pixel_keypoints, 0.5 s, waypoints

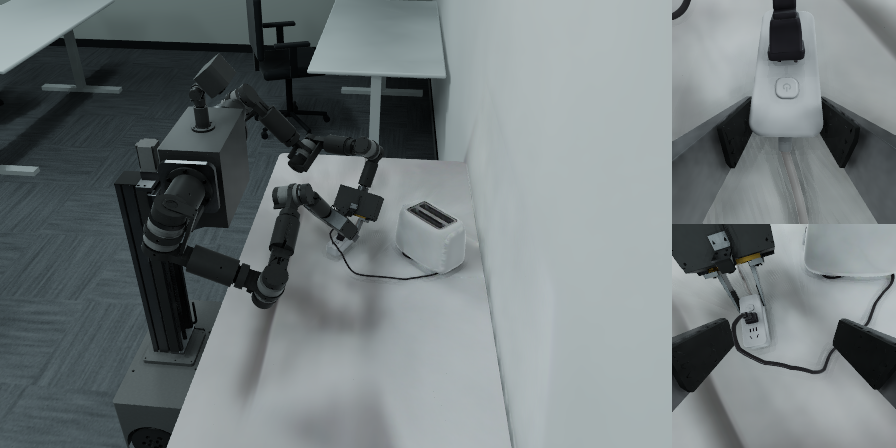R 26 20 1936, 36 34 87, 72 49 -49, 86. L 39 36 2118, -33 94 -2, -86 -29 41, 49. Camera 1262, 0 -83 -56

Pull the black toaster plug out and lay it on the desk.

R490471533490476531517490536 L523468499504512498518520500
